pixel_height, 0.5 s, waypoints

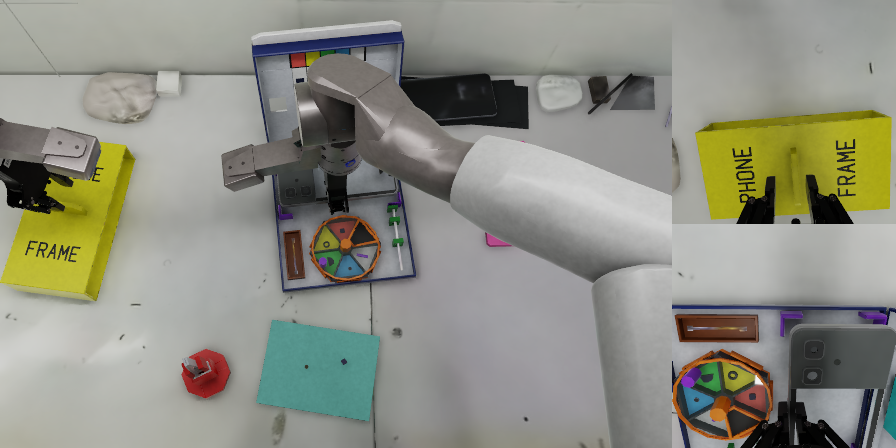R 4 819 337, 1 100 1, -12 0 99, 6. L -370 755 318, 19 98 -1, -19 3 -98, 28. Camera 863, 1 94 34, 100 -1 0

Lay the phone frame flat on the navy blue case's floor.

R334199045499500501494 L048196105497494497499
